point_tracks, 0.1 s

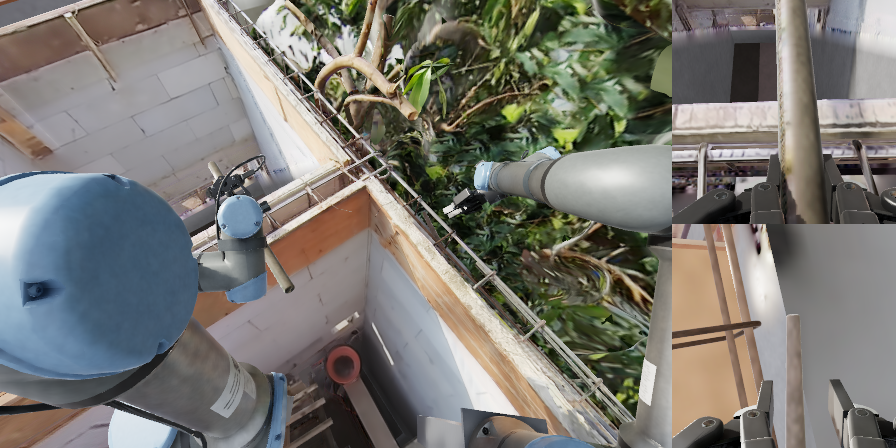R 365 -37 981, -77 46 45, 61 29 74, 36. L -246 -16 826, -26 -1 96, 84 -49 22, 26. Camera 745, -6 -50 -87
0: (486.0, 193.7, 0.927)
1: (446.3, 209.7, 0.961)
2: (452.1, 215.2, 1.002)
10: (244.1, 217.6, 0.710)
11: (253.1, 213.9, 0.831)
12: (237.6, 222.3, 0.821)

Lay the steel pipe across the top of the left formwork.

0: (486.0, 193.7, 0.927)
1: (446.3, 209.6, 0.960)
2: (452.1, 215.2, 1.002)
10: (244.7, 219.1, 0.713)
11: (249.1, 217.7, 0.831)
12: (242.4, 221.3, 0.826)
